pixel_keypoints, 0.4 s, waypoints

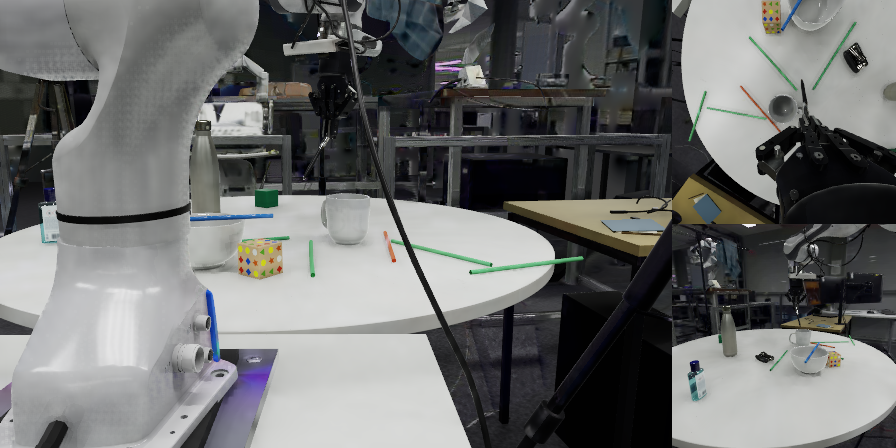R -12 -191 1157, -10 99 10, -74 -14 65, 9. Camera 262, 0 -98 -19

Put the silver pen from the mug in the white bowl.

R420299425418392422410391416
